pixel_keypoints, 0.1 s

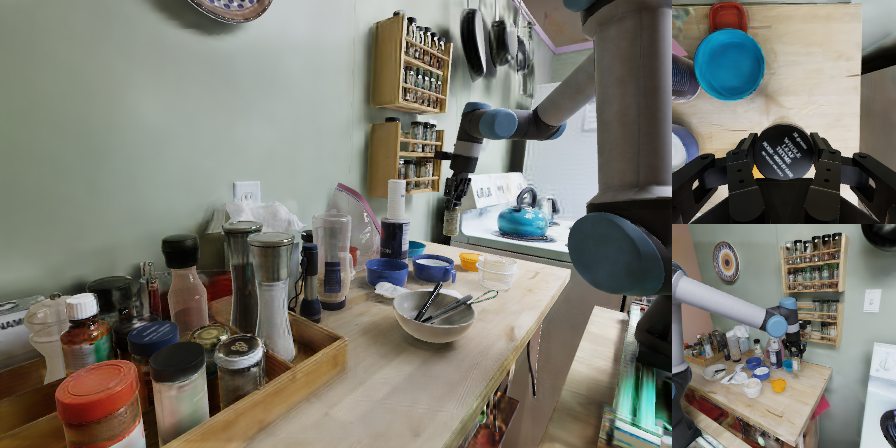R 367 -60 1019, -14 94 30, 69 -12 72, 47. Camera 304, 1 -98 -19

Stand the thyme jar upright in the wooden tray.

R629393445616454462619454434
